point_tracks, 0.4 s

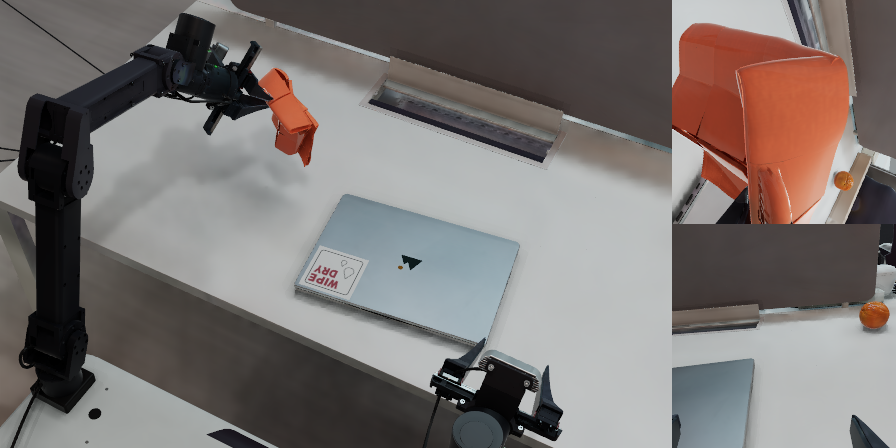R 234 182 1177, 43 -66 62, 90 39 -21, 88. L -117 -209 1505, 70 13 70, 53 -76 -38, 11. Camera 1157, 0 -68 -74
0: (482.8, 434.9, 1.103)
1: (474.4, 344.8, 1.188)
2: (551.2, 379.0, 1.165)
10: (210.3, 83.1, 1.421)
11: (271.5, 93.0, 1.499)
12: (262.4, 107.8, 1.511)

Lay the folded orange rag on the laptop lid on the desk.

0: (482.8, 434.9, 1.103)
1: (474.4, 344.8, 1.188)
2: (551.2, 378.9, 1.165)
10: (299.7, 103.5, 1.400)
11: (353.5, 118.0, 1.483)
12: (346.7, 127.4, 1.490)
